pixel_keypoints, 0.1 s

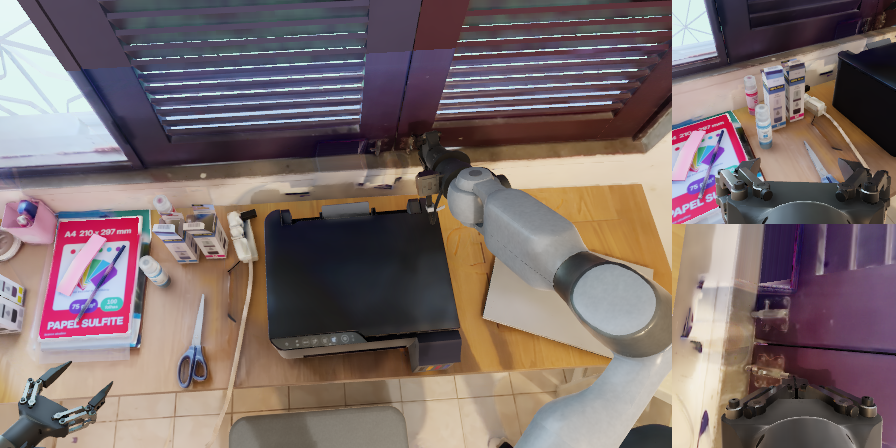R 176 -197 1164, -22 -49 85, -16 -84 -52, 0. L -439 267 929, 33 -45 83, 91 37 -17, 89. Camera 1203, 0 -41 -91

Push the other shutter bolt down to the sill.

R597401505578377505578364505 L201800500282743499230703500
